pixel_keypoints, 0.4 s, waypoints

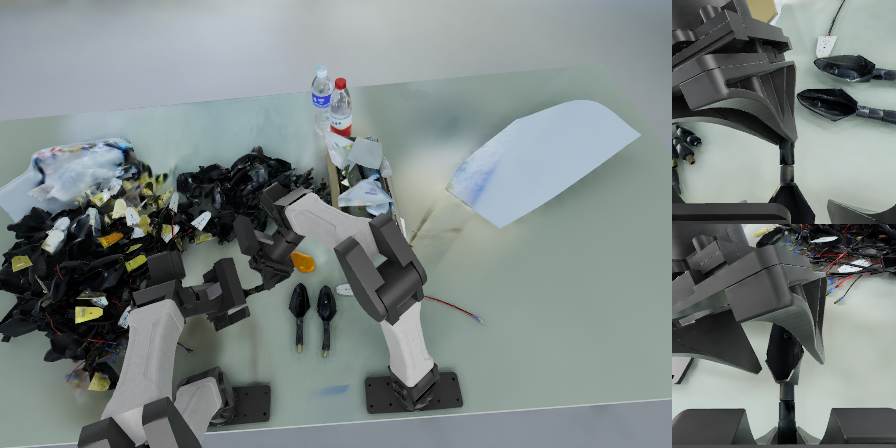R -155 137 835, -62 71 34, -37 -64 68, 15. L -224 164 820, 59 -1 81, 36 90 -25, 74. Camera 844, -2 -53 -85

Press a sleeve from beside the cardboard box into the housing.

R473535497442591504441581493 L323616413383630428369576433
